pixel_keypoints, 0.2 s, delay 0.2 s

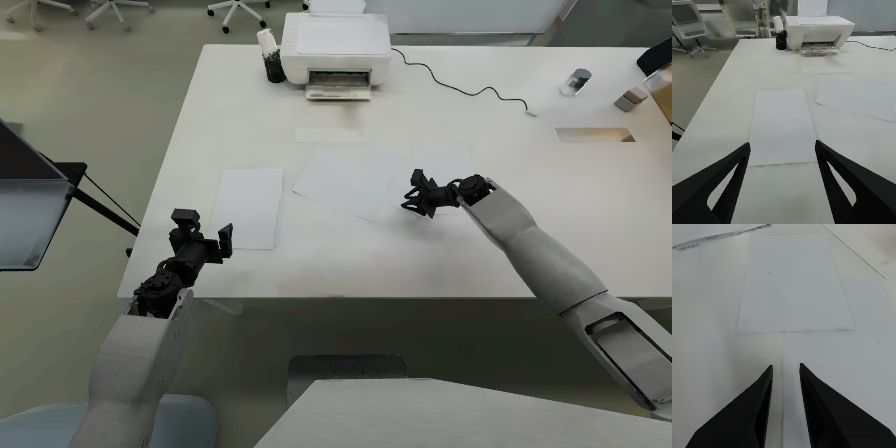R 222 -71 863, -65 5 76, 42 -81 41, 31. L -299 8 669, 6 -58 82, 100 7 -3, 79. Base. Head 0 63. Camera 787, 1 -45 -89

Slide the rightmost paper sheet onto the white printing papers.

R605463516566481512572459516 L354555500400507500358503500 B500500500
